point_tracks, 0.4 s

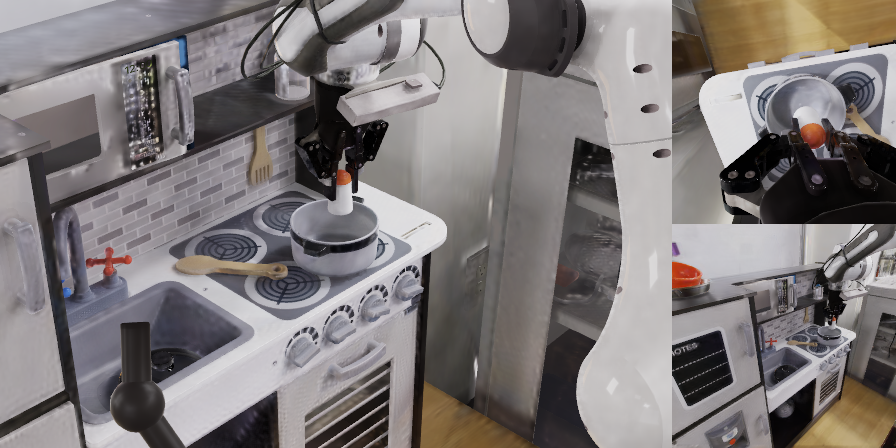R 7 -51 1452, -2 85 52, -81 29 -50, 31. Camera 809, 0 -86 -51
0: (343.3, 106.8, 1.390)
1: (355.8, 181.9, 1.465)
2: (325.7, 191.9, 1.440)

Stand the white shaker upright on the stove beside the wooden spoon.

0: (329.4, 112.4, 1.372)
1: (334.3, 190.9, 1.441)
2: (321.8, 195.1, 1.430)
